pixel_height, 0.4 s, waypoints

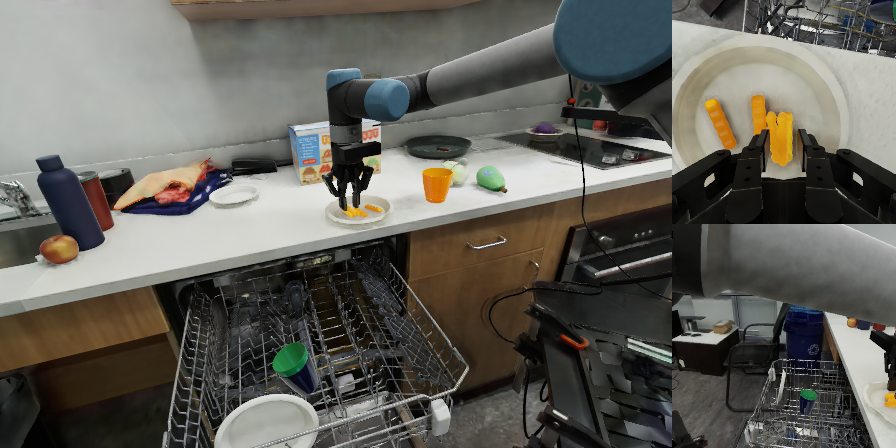R 12 328 768, 0 100 0, -90 0 -43, 26. Camera 366, -3 45 89, 100 7 0

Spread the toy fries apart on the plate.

R350202037500500500474
